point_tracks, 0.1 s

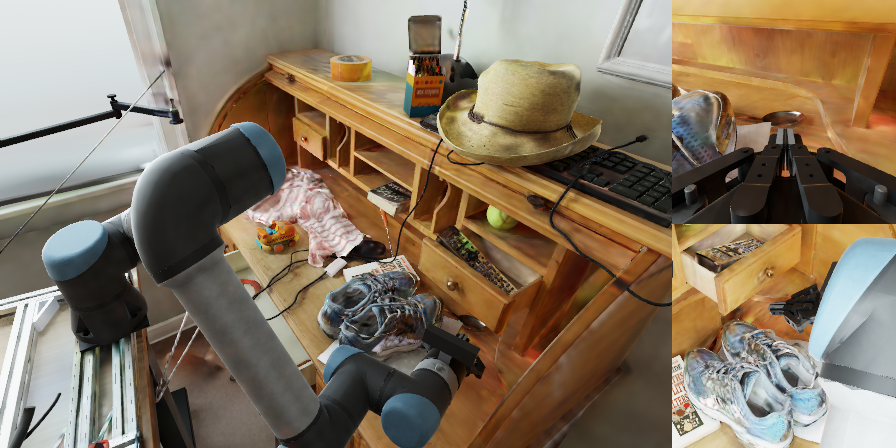R 260 244 788, 54 -16 82, 81 34 -47, 1. Camera 856, 0 -81 -58
0: (443.2, 368.8, 0.689)
1: (456.3, 339.0, 0.793)
2: (466.2, 344.0, 0.783)

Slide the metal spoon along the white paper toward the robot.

0: (443.0, 371.3, 0.701)
1: (455.9, 340.8, 0.805)
2: (465.1, 345.4, 0.796)
